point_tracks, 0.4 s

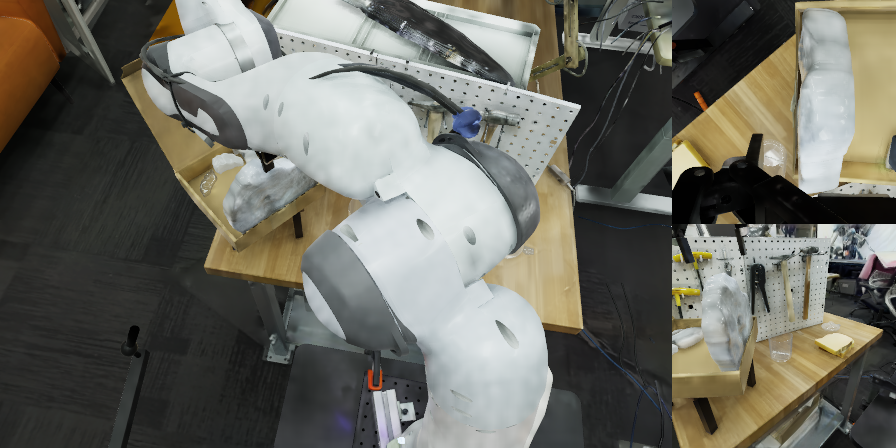R -153 -127 927, 7 59 80, -64 -59 50, 87. Camera 1086, 0 -52 -85
0: (240.5, 107.0, 0.831)
1: (271.3, 171.9, 0.900)
2: (239.8, 142.4, 0.954)

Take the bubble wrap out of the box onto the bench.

0: (239.1, 106.5, 0.833)
1: (270.3, 171.2, 0.903)
2: (238.8, 141.7, 0.957)
